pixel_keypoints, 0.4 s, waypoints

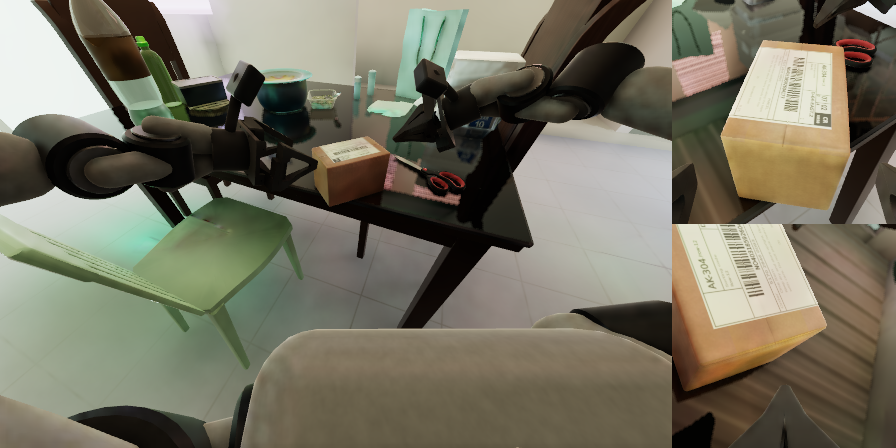R 128 -175 430, -75 19 63, 1 -95 30, 0. L -66 -123 368, 79 -16 59, 56 59 -58, 89. Base. Camera 292, 0 -70 -72

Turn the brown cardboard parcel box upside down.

R624322517560377515559365516 L390396526479417517451380514 B500500500
